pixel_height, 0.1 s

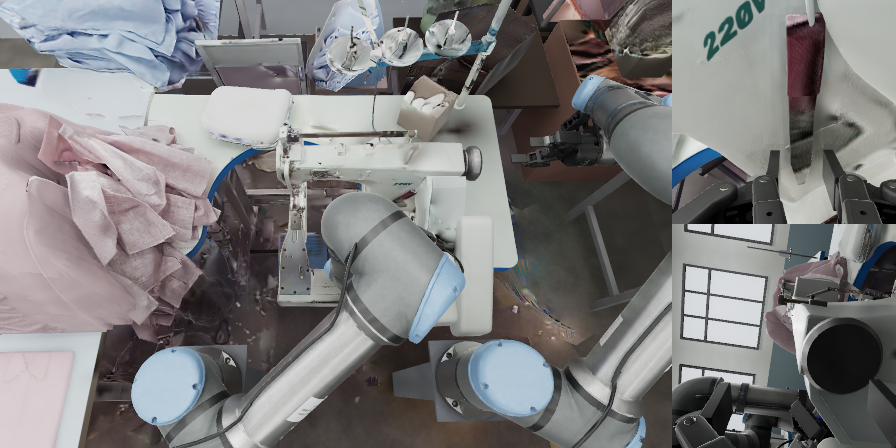R 428 772 509, -100 0 -2, 0 99 17, 87. L 147 946 440, -3 36 93, 83 53 -18, 31. Camera 997, 0 92 39, 100 0 0

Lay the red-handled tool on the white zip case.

R519151225500500500501 L390209050500500500501
